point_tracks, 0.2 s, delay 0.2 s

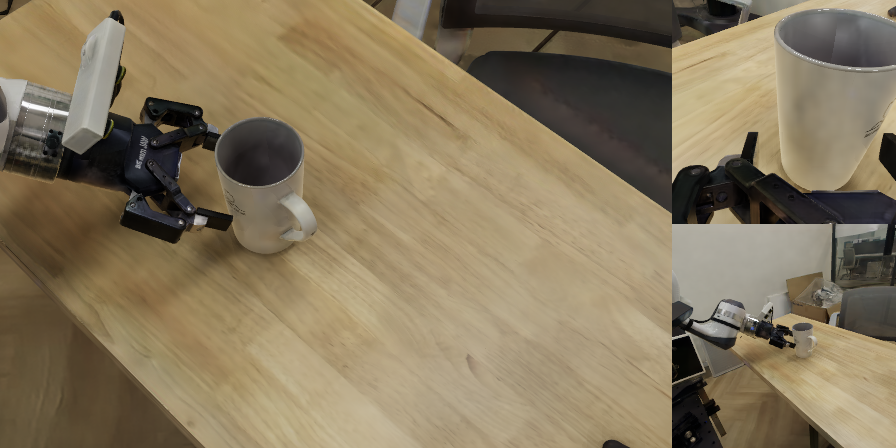R -99 -38 1032, 92 24 30, -4 82 -57, 84. Camera 894, 0 -56 -83
0: (117.7, 154.3, 0.996)
1: (241.1, 145.3, 1.062)
2: (231.6, 229.5, 1.003)

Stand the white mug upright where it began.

0: (71.0, 127.1, 0.957)
1: (203.0, 122.3, 1.021)
2: (187.9, 208.4, 0.962)
